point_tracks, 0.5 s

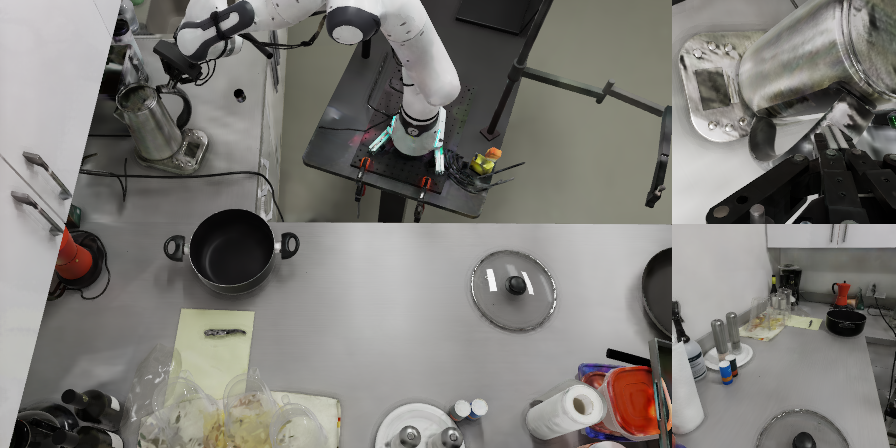R -491 -415 1641, -51 54 67, -82 -55 -18, 0. Camera 1518, 0 -46 -89
0: (185.0, 55.4, 1.561)
1: (174.8, 87.3, 1.643)
2: (168.9, 83.3, 1.639)

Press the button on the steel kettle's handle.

0: (182.7, 55.6, 1.563)
1: (172.5, 87.3, 1.645)
2: (166.5, 83.3, 1.641)
